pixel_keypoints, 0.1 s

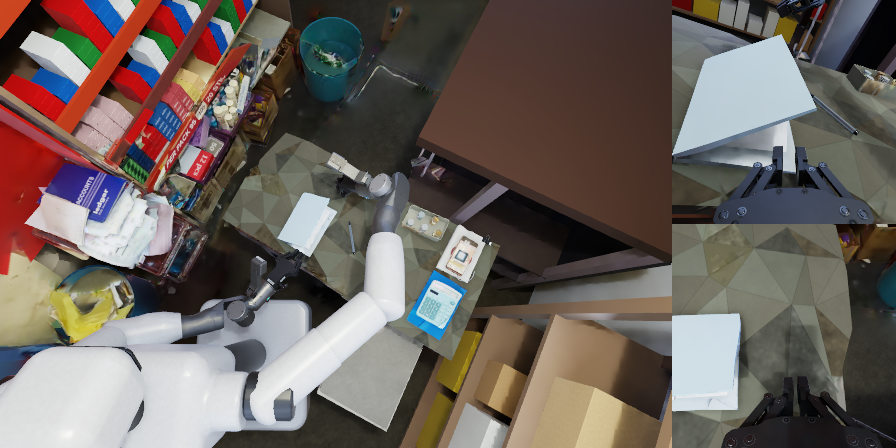R 8 -139 1186, -49 -19 85, 51 -86 10, 5. L -122 98 1195, 64 -68 36, 75 47 -46, 12. Camera 1225, 0 -24 -97

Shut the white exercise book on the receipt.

R524440494502440494507426495 L430591491459555496454550492
